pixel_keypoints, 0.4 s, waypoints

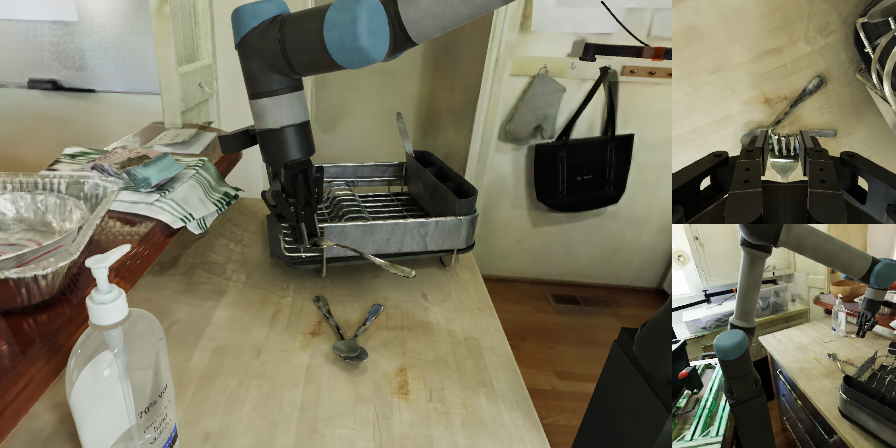R -45 9 663, 18 93 33, 45 -37 81, 25. Camera 461, 4 -90 -44

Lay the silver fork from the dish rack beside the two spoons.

R444478309466616346470602323
